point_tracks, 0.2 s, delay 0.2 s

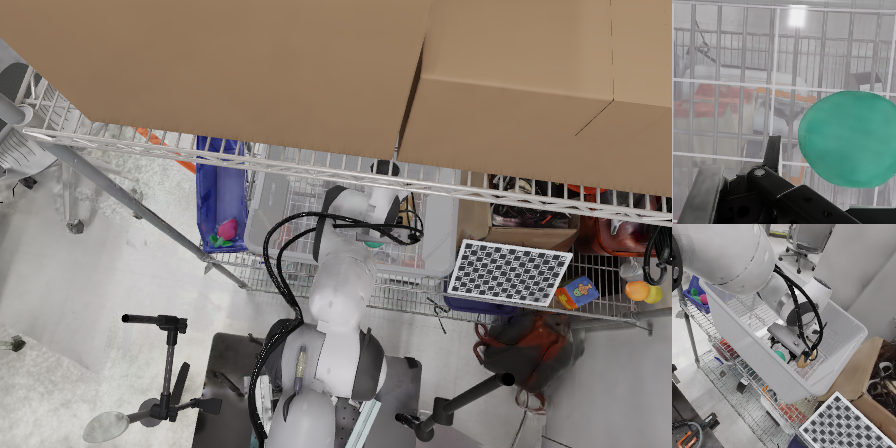R 119 36 1317, 1 48 88, -100 -5 4, 87. Camera 1328, 0 -29 -96
0: (378.4, 216.1, 1.212)
1: (393.3, 236.7, 1.315)
2: (357.6, 234.9, 1.319)

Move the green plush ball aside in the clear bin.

0: (377.7, 218.6, 1.228)
1: (392.2, 238.8, 1.332)
2: (356.9, 236.8, 1.335)
